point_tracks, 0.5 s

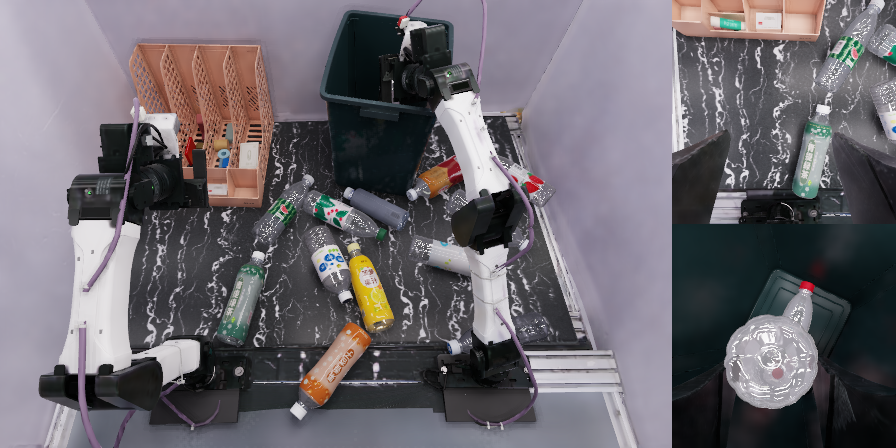R 134 -303 946, -29 -36 89, 95 -19 23, 57. L -292 -59 771, -1 -24 97, 100 -1 0, 88. Camera 947, 0 -51 -86
0: (417.9, 96.9, 0.839)
1: (378.4, 94.7, 0.937)
2: (409.0, 90.8, 0.954)
10: (153.5, 205.3, 0.654)
11: (209.5, 192.2, 0.771)
12: (151.8, 193.0, 0.771)

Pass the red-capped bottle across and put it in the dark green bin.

0: (416.9, 99.2, 0.841)
1: (372.8, 98.5, 0.937)
2: (412.6, 94.5, 0.961)
10: (153.5, 205.3, 0.654)
11: (209.5, 192.2, 0.771)
12: (151.7, 193.0, 0.770)
